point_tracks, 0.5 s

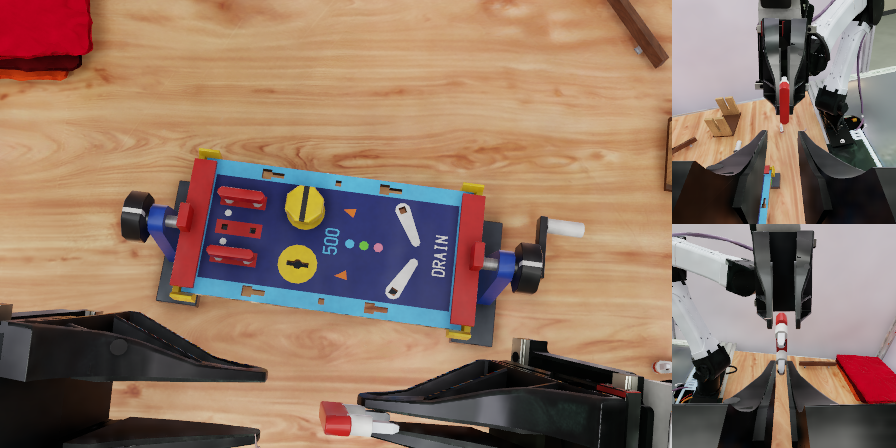R 26 97 362, -93 -11 -34, 9 -99 6, 8. L -50 87 346, 98 8 -16, -10 99 -6, 24. Camera 755, 0 -24 -97
0: (585.7, 422.1, 0.403)
1: (386.2, 446.7, 0.361)
2: (391.3, 389.7, 0.363)
10: (2.2, 376.0, 0.366)
11: (226.5, 453.4, 0.345)
12: (236.3, 359.0, 0.348)

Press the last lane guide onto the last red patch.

0: (587.4, 421.9, 0.400)
1: (387.5, 438.9, 0.358)
2: (391.3, 397.9, 0.359)
10: (3.6, 375.7, 0.368)
11: (226.6, 451.8, 0.347)
12: (235.9, 358.9, 0.349)
